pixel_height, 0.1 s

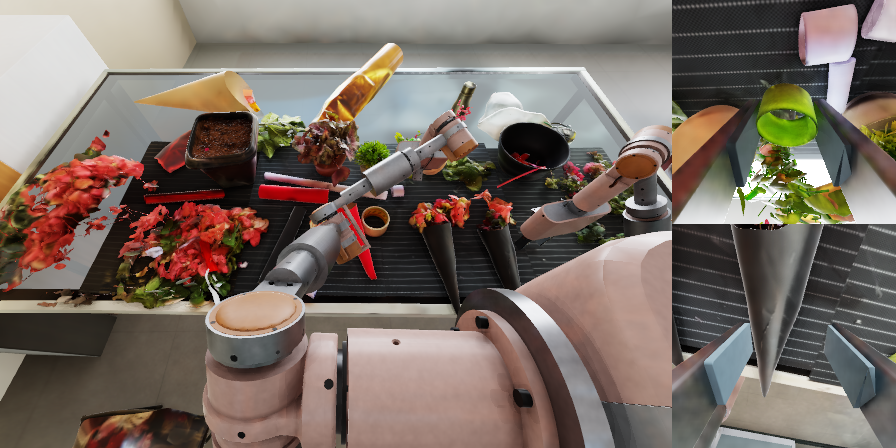R 500 632 305, 0 100 -1, 98 0 21, 51. L 236 669 579, 2 94 34, -100 1 4, 34. Camera 757, -1 87 50, 100 1 0

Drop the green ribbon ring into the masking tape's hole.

R530242125500500500499 L412170099500498500496
